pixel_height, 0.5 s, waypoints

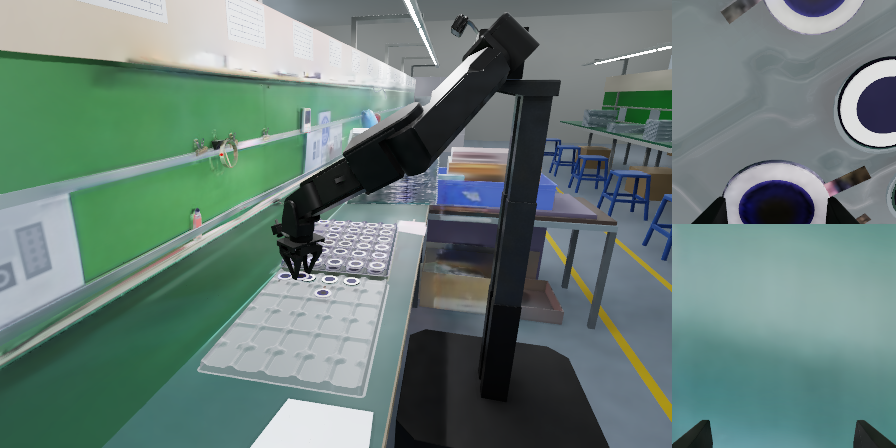R 125 347 1513, -26 96 1, 8 1 100, 57. L -86 415 897, -3 100 2, 71 1 70, 38. Camera 472, 0 31 95, 100 0 0

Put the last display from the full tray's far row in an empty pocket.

R368190124501500499501 L300281039500500500497
